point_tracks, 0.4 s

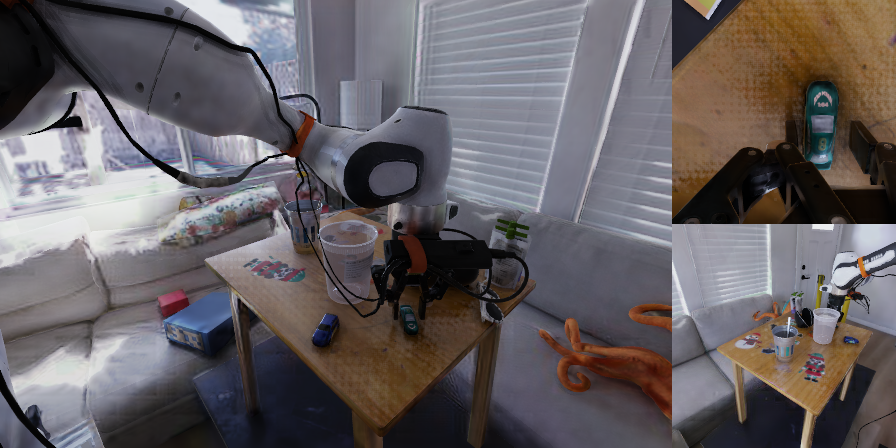R 130 158 586, 2 92 38, -100 2 1, 43. Camera 399, -2 -92 -39
0: (413.2, 252.7, 0.540)
1: (426.1, 311.8, 0.585)
2: (390.9, 312.3, 0.586)

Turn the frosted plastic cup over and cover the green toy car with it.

0: (410.8, 243.0, 0.528)
1: (424.5, 303.4, 0.575)
2: (388.6, 304.2, 0.576)
